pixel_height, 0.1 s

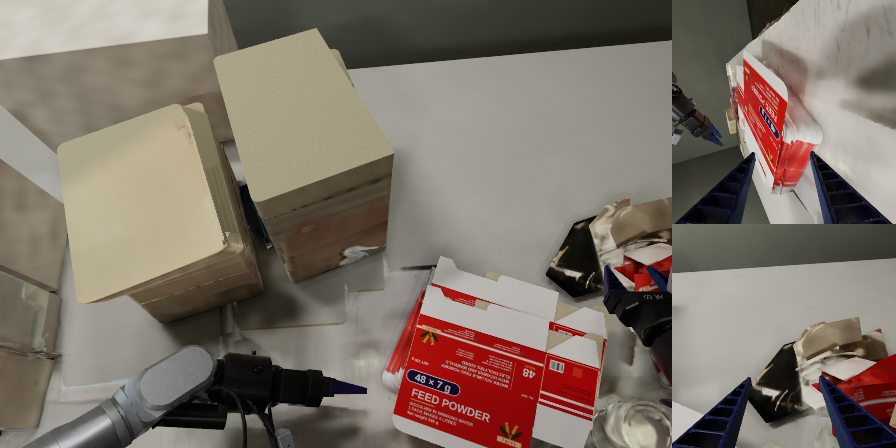R 461 750 241, 2 46 89, 100 1 -2, 70. L -14 816 53, 89 45 -9, -45 89 5, 56. Camera 913, -5 91 41, 100 6 0

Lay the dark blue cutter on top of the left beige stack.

R631270164500500500501 L354392097500500500498
